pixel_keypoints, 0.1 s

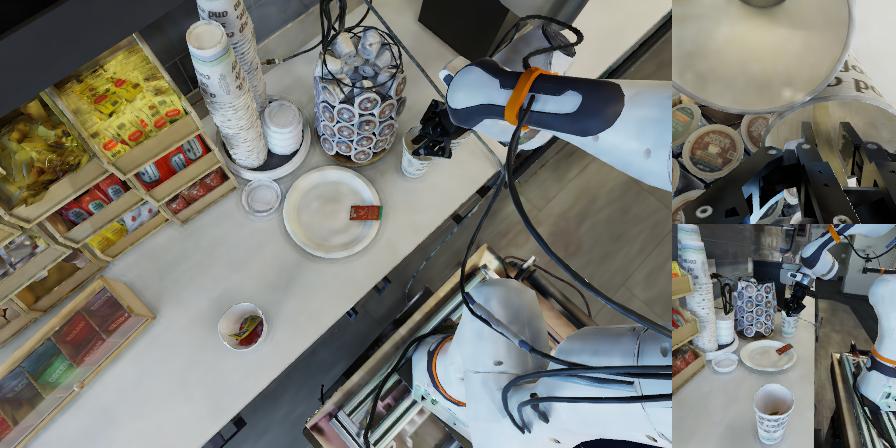R 181 -172 877, -43 30 85, 4 95 -31, 24. Camera 882, 0 -31 -95

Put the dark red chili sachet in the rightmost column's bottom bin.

R622337485583370486585392488
